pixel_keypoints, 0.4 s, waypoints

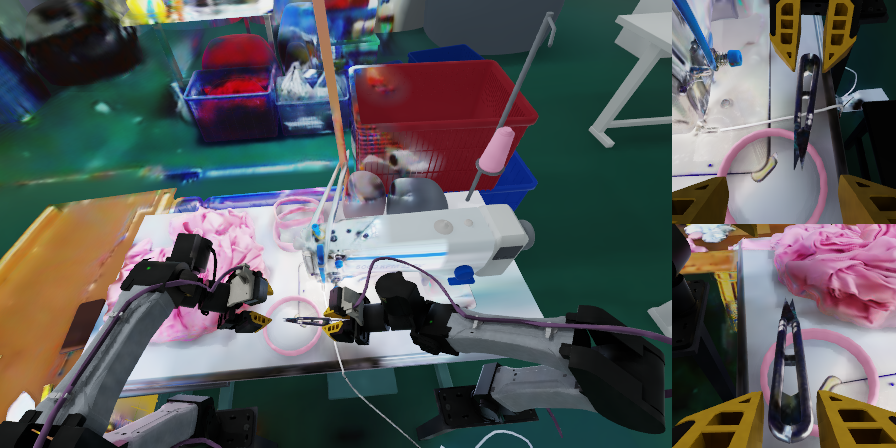R -17 213 674, -92 19 36, 8 -78 62, 23. L -144 172 649, 81 31 51, 6 81 -58, 51. Camera 907, -3 -62 -78

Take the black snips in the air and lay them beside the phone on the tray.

R543632489489651488489637468 L378614499433662478439609491
